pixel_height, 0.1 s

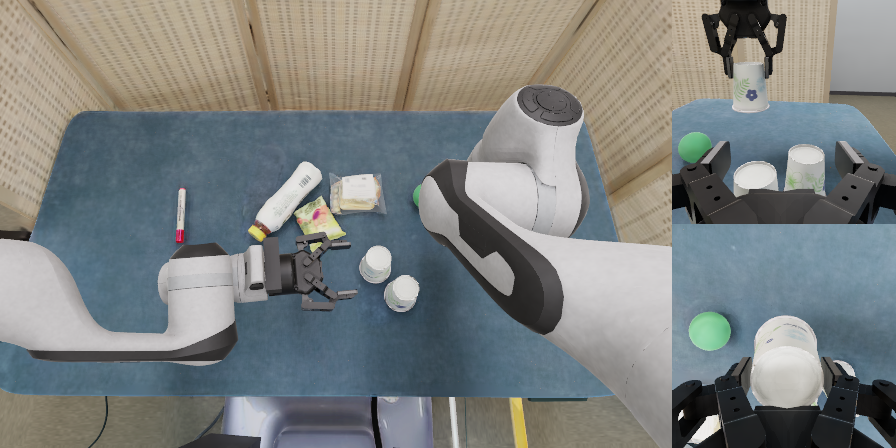R 232 669 279, 0 100 0, 12 0 -99, 56. L 26 707 191, 99 12 12, 12 0 -99, 85. Camera 862, 0 93 37, 100 0 0

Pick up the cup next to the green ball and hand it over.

R449224191500500500499 L350269155500500500501
